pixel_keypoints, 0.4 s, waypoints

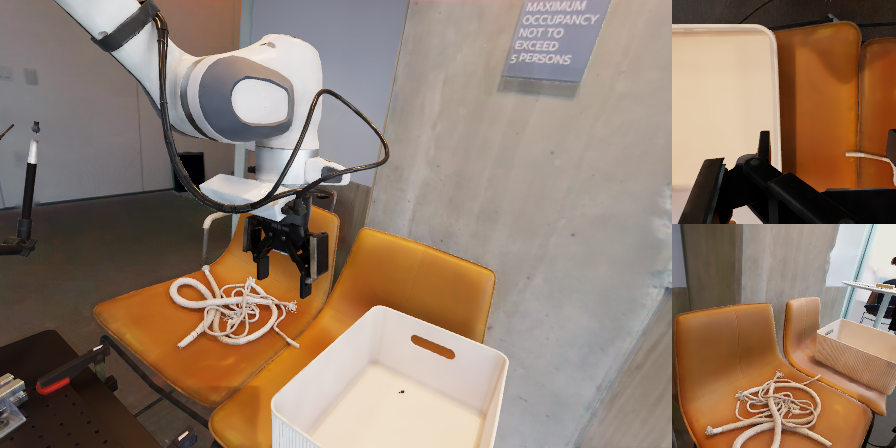R -84 100 519, -8 95 29, -83 -22 51, 85. Camera 562, 14 -93 -34

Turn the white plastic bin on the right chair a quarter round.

R476495521500617513449589513
